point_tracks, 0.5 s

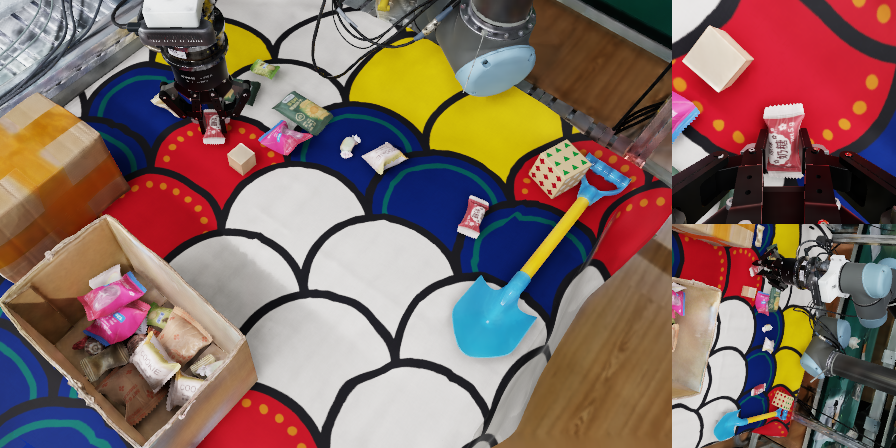R -197 -160 914, -4 49 87, -100 4 -6, 28. Camera 744, 4 -49 -87
0: (200.6, 70.3, 0.809)
1: (228.7, 124.0, 0.915)
2: (198.2, 125.0, 0.912)

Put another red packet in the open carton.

0: (185.2, 17.1, 0.719)
1: (218.2, 83.6, 0.825)
2: (184.1, 84.4, 0.822)
